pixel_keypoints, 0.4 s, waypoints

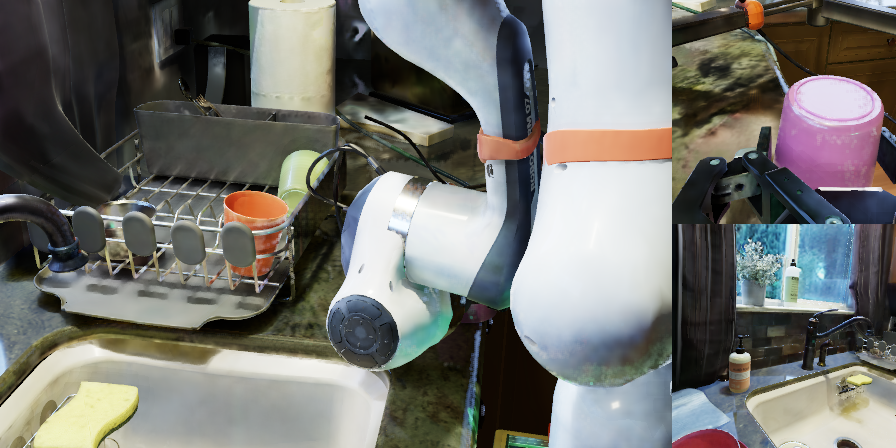R 162 63 1122, 40 -9 91, 91 17 -38, 76. Camera 545, 0 -92 -40

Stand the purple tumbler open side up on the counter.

R603600498613571490650582506
